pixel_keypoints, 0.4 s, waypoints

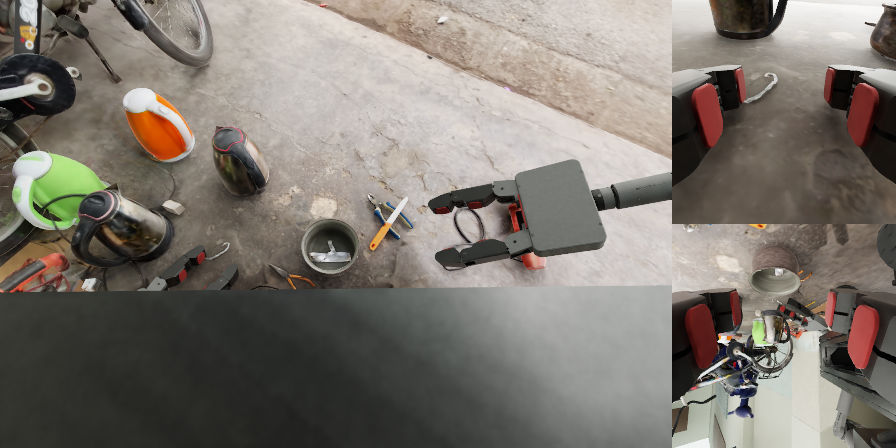R 241 18 743, -85 22 48, 0 91 -42, 106. L -353 112 945, 47 -59 66, 87 45 -21, 106. Base. Camera 938, 0 -41 -91

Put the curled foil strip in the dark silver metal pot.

R659494499600475500607550500 L352602499399573499366543500
